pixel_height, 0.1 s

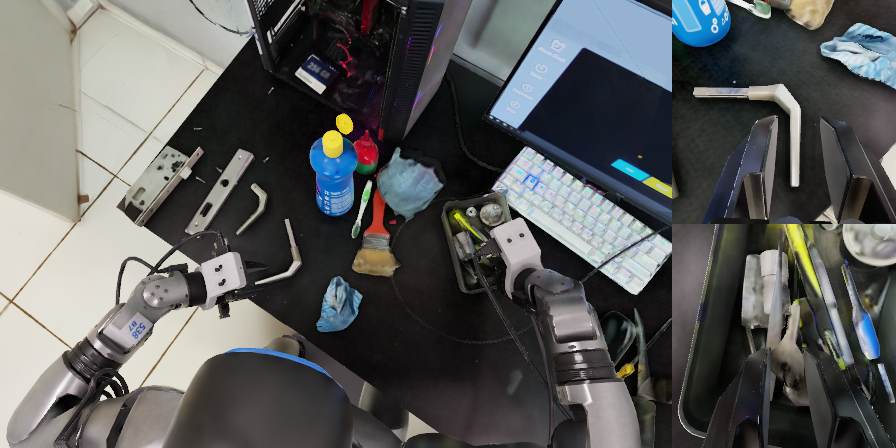R 236 714 118, -25 87 43, 92 7 39, 17. L -131 685 94, 77 59 24, 28 2 -96, 24. Camera 753, -2 97 25, 100 2 0

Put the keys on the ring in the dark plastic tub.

R489261043502500500514 L264276068500500500501
